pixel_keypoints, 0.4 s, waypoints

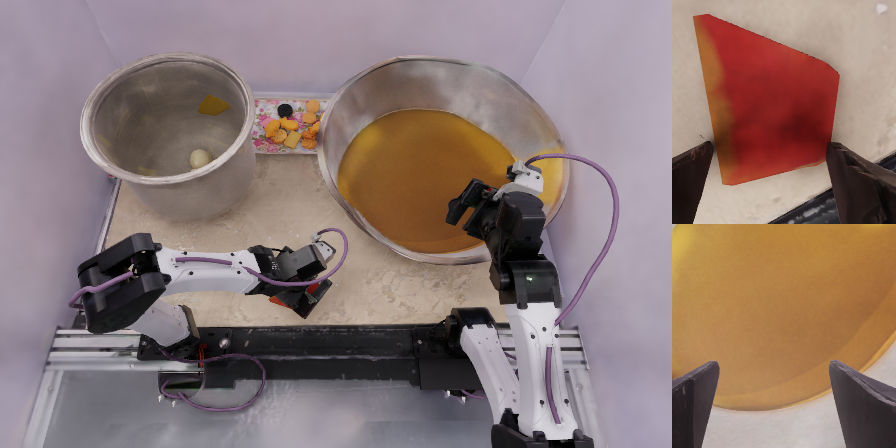R 277 -32 835, 4 -58 82, 94 31 18, 79. L -101 168 974, 19 18 97, 77 58 -26, 84. Camera 965, 4 -45 -89

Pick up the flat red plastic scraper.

R640542497599488498625484490 L433590480461611483445580477
